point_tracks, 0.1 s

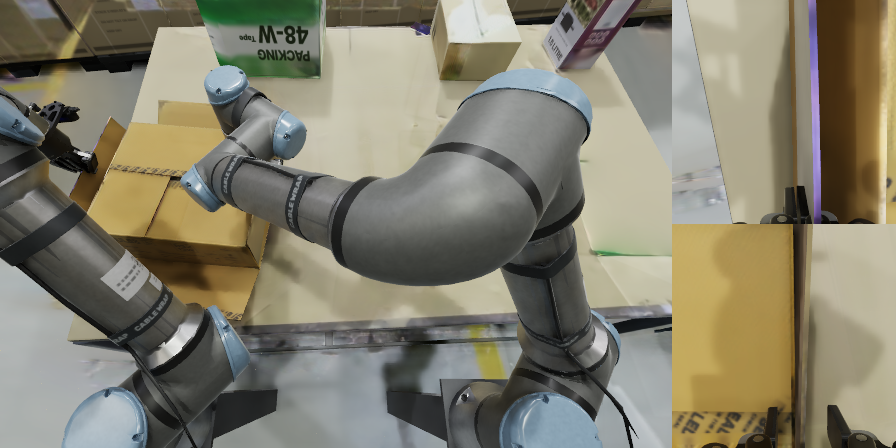R -193 -107 854, -1 44 90, 100 9 -4, 36. L -652 -133 905, 20 44 87, 97 0 -22, 4. Camera 900, 1 -44 -90
0: (250.4, 152.9, 0.747)
1: (250.3, 181.5, 0.855)
2: (271.6, 183.3, 0.853)
10: (55.4, 146.9, 0.800)
11: (100.5, 175.2, 0.902)
12: (93.2, 175.5, 0.907)

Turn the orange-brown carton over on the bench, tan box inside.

0: (251.4, 154.3, 0.751)
1: (251.0, 182.6, 0.860)
2: (272.5, 184.4, 0.858)
10: (55.5, 147.0, 0.800)
11: (99.8, 175.3, 0.902)
12: (93.8, 175.6, 0.907)
